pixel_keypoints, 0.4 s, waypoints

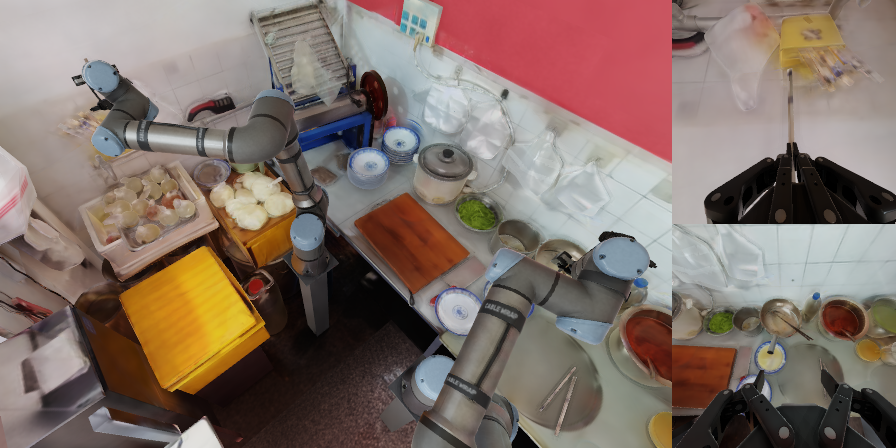R 615 147 869, 37 29 88, 61 64 -47, 88. L -784 -485 1110, -58 -34 74, -78 49 -39, 6. Camera 1207, 0 -57 -82

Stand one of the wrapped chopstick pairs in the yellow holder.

L271301559267300557271298553
